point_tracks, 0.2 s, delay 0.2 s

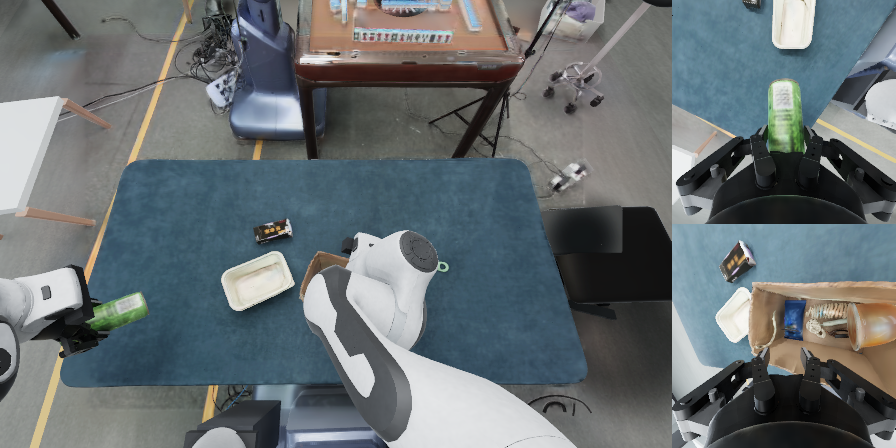R -6 168 711, -39 39 83, 91 28 30, 49. L -476 190 593, -3 36 93, 47 83 -30, 55. Camera 890, 1 -40 -92
0: (356.0, 282.9, 0.611)
1: (320.0, 291.3, 0.701)
2: (346.4, 297.5, 0.721)
10: (43.4, 315.5, 0.481)
11: (101.0, 337.4, 0.582)
12: (92.3, 302.6, 0.604)

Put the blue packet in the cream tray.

0: (354.8, 283.7, 0.619)
1: (319.3, 291.7, 0.709)
2: (345.4, 297.8, 0.729)
10: (43.3, 315.5, 0.481)
11: (98.6, 327.9, 0.588)
12: (94.5, 311.6, 0.598)
